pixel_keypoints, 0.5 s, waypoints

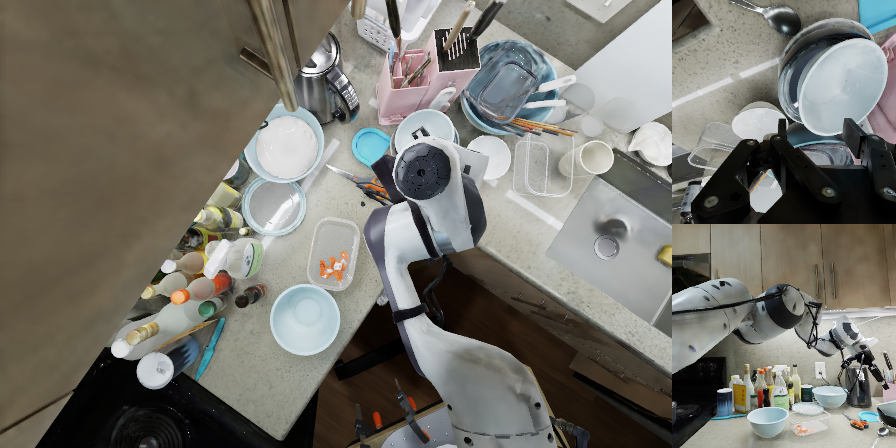R 235 -155 672, 36 -26 90, -53 -85 -3, 55. Camera 861, 0 -6 -100

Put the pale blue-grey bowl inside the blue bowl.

R598409629607417609595388608
